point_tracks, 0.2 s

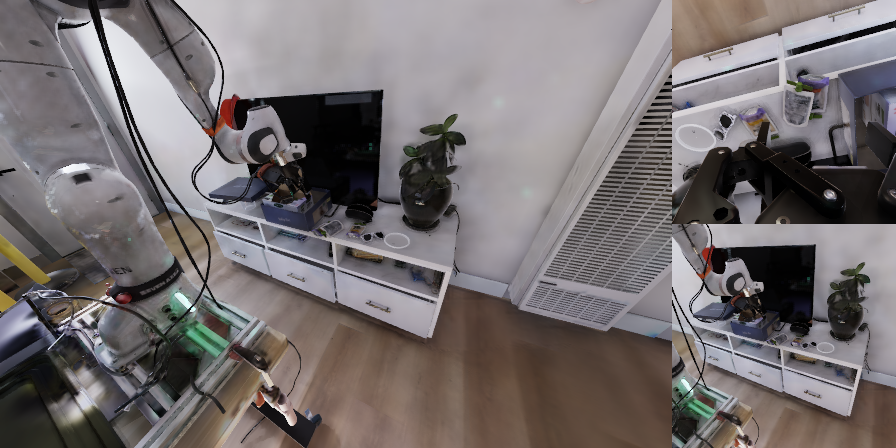R -142 -118 871, 25 66 71, -73 -35 58, 87. Camera 1121, -7 -84 -54
0: (289.7, 171.0, 0.786)
1: (310.2, 199.0, 0.840)
2: (293.6, 191.9, 0.903)

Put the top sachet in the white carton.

0: (298.7, 178.7, 0.819)
1: (317.9, 204.6, 0.878)
2: (301.8, 196.3, 0.940)
